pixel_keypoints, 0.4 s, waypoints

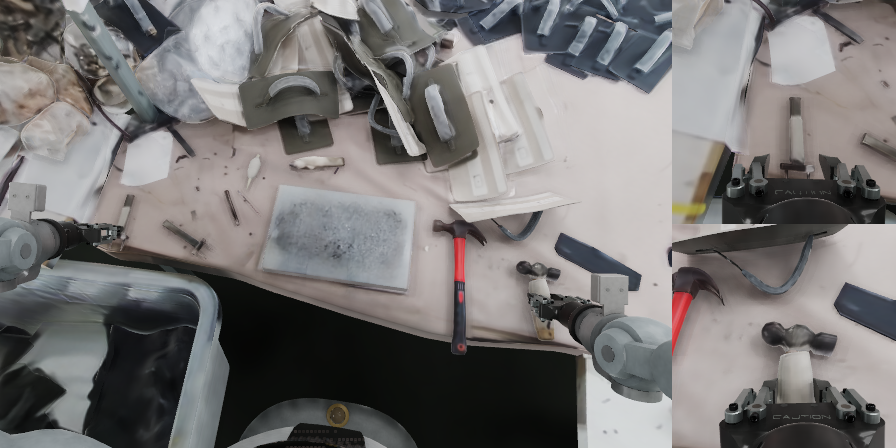R 407 144 874, 2 -9 100, 100 3 -1, 38. L -470 8 898, 4 -9 100, 100 6 -3, 56. Camera 870, 0 -42 -91

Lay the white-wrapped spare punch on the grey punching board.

R732633503682606503720608502 L236516500292508500254504500
